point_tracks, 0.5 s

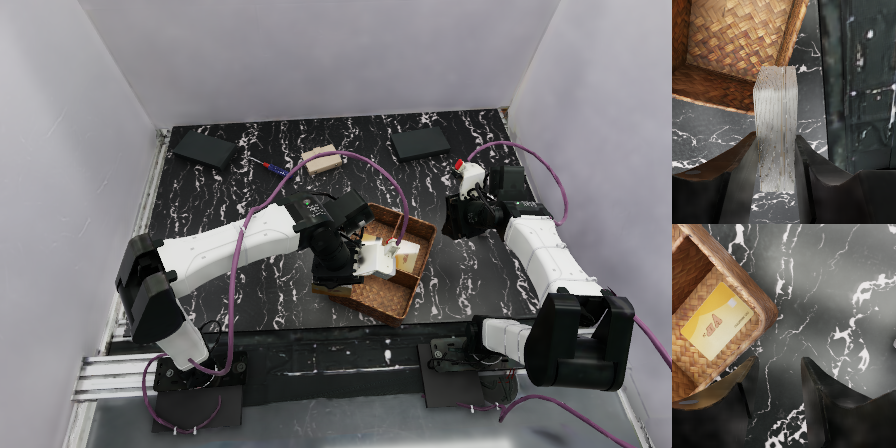R 277 5 872, -33 -7 94, 91 -28 29, 33. L -3 117 769, 33 56 76, -12 83 -55, 26. Camera 868, -1 -52 -86
0: (487.8, 230.7, 0.759)
1: (442.6, 229.2, 0.864)
2: (460.7, 223.0, 0.880)
10: (312.9, 250.8, 0.678)
11: (333.3, 289.3, 0.757)
12: (335.9, 269.7, 0.782)

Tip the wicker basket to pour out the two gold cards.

0: (474.1, 243.6, 0.745)
1: (422.8, 241.5, 0.835)
2: (437.3, 230.0, 0.857)
10: (269.0, 251.3, 0.662)
11: (299.8, 280.2, 0.752)
12: (296.9, 263.4, 0.772)
